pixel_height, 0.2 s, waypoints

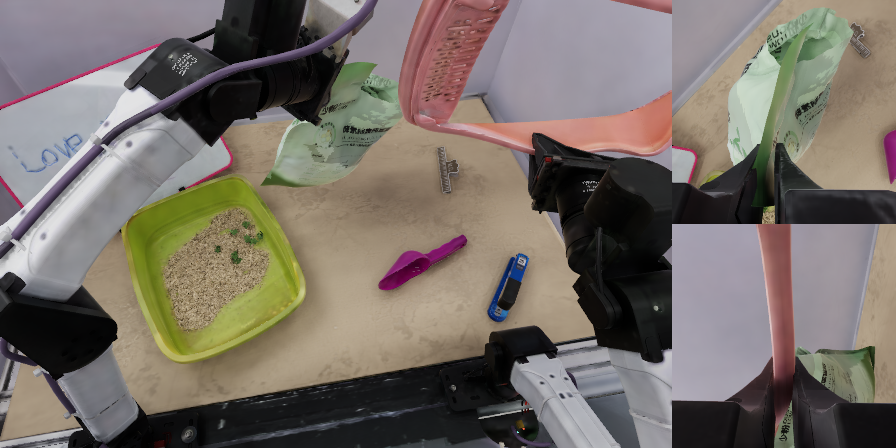R 278 384 395, 24 13 96, 4 99 -15, 8. L -18 365 477, 45 46 77, 78 22 -59, 7. Camera 749, 0 82 57, 100 0 0

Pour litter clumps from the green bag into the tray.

R543145364500500500492 L356071400500512474493
